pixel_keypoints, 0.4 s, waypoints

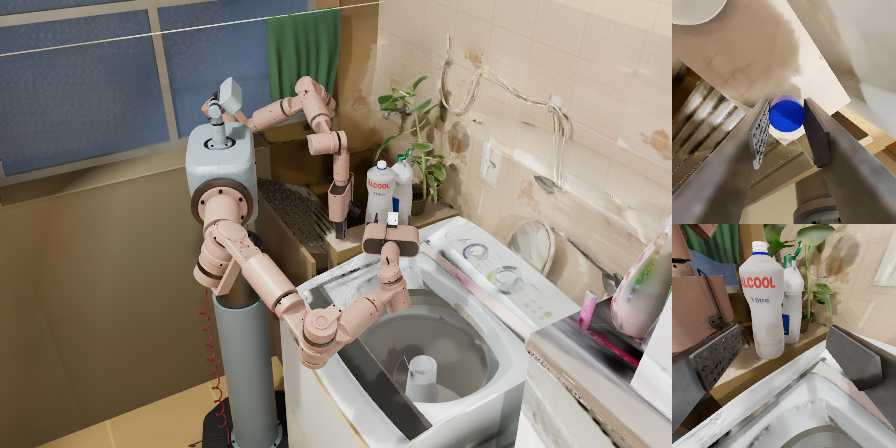R 164 -13 1716, 11 -41 91, 99 7 -9, 82. L 16 27 1897, 0 83 56, -24 54 -81, 30. Camera 1603, 0 -83 -56

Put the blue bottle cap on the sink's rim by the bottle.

R554520501538492501573495501 L505466500502522496508504505
